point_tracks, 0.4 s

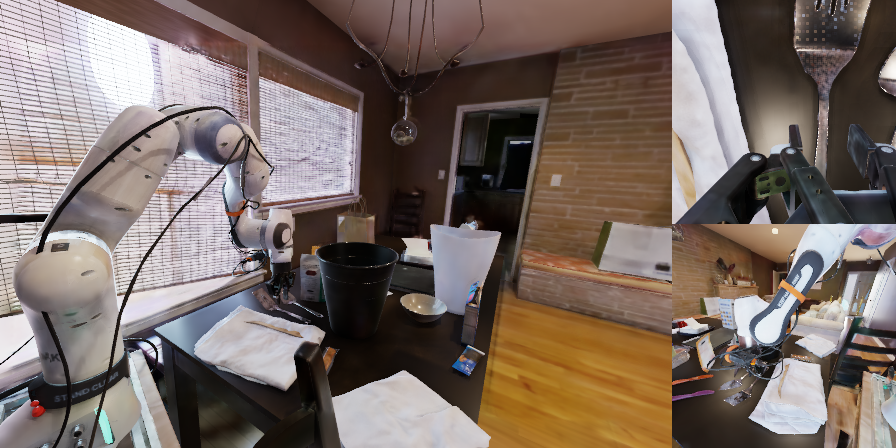R -206 283 1029, -3 98 20, 53 -15 83, 40. Camera 549, 3 -98 -20
0: (281.3, 268.7, 1.006)
1: (276.0, 301.9, 1.004)
2: (287.1, 295.8, 1.054)

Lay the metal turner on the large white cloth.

0: (281.8, 269.2, 1.007)
1: (276.4, 302.3, 1.005)
2: (287.5, 296.2, 1.055)
